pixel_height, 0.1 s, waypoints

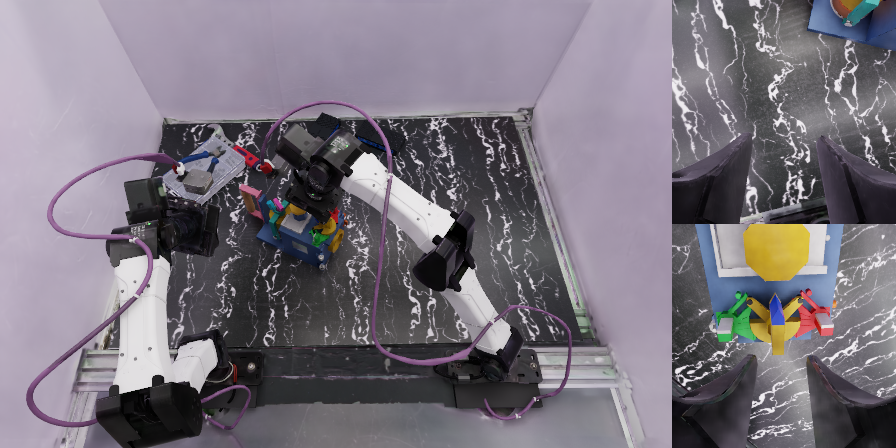R -36 768 476, -22 94 25, 46 -12 88, 37. L -287 755 405, 17 77 62, 97 0 -26, 47. Camera 962, -1 87 50, 100 1 0

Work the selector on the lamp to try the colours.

done
